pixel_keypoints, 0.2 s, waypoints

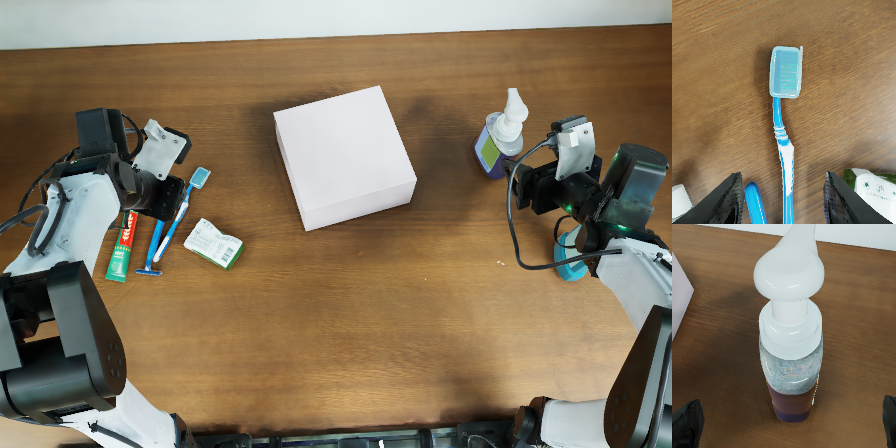R 304 -101 863, -31 -56 76, 94 -32 15, 86. L -267 -51 903, 15 -2 99, 93 35 -14, 38. Camera 899, 0 -36 -93

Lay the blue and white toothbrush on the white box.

R745464500663419500725386500 L301451509355464507322445508
